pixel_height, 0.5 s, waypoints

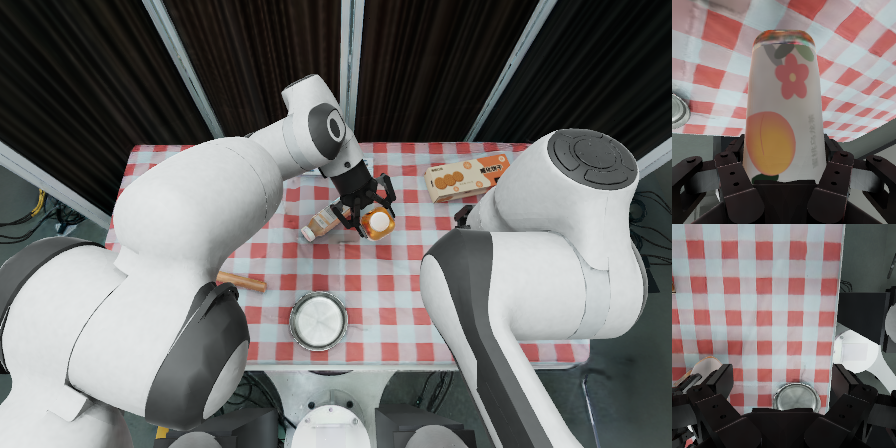R 204 578 169, -1 100 1, 1 1 -100, 85. L 89 730 311, 47 72 -51, 85 -20 49, 58. Camera 893, 0 92 39, 100 0 0

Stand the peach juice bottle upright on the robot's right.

L418241142473481500460
